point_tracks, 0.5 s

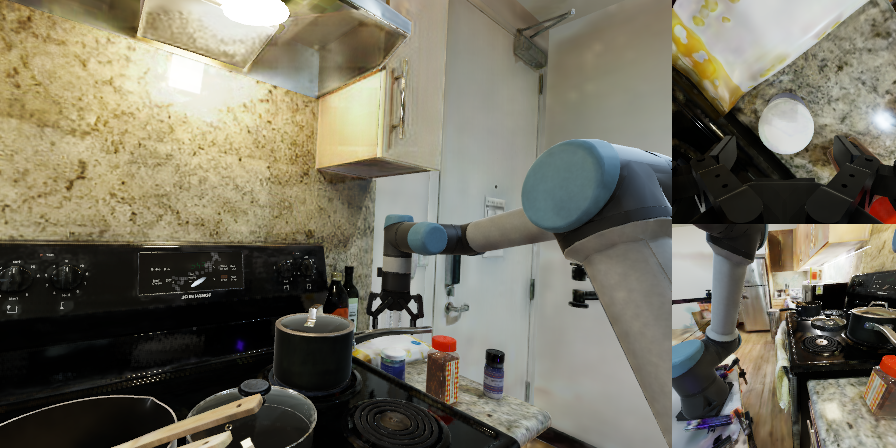R 151 279 893, -5 100 -1, 100 5 -5, 85. Camera 332, 5 -100 1
0: (395.9, 284.7, 0.894)
1: (373.6, 329.2, 0.896)
2: (413.8, 331.8, 0.890)

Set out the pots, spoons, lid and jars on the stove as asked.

0: (395.2, 308.4, 0.894)
1: (373.0, 352.9, 0.895)
2: (413.1, 355.6, 0.890)
